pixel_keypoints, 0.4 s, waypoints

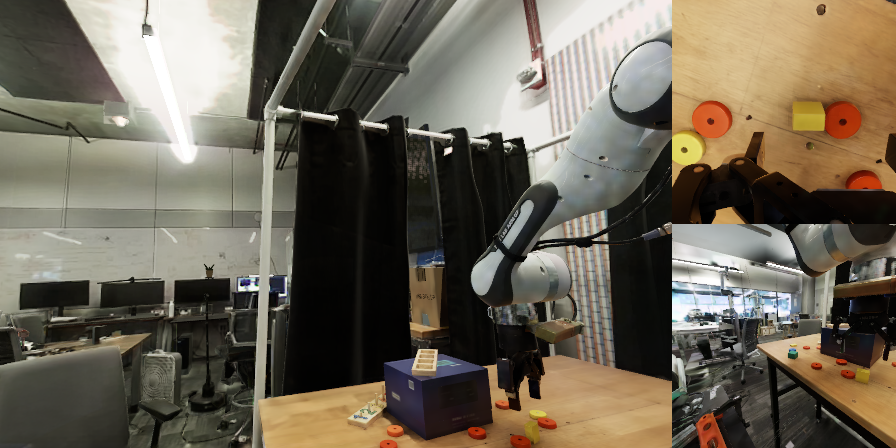R 402 382 692, 6 98 -16, -81 -4 -58, 83. Camera 361, -4 -99 15

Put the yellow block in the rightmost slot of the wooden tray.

R687711491705790495683813492
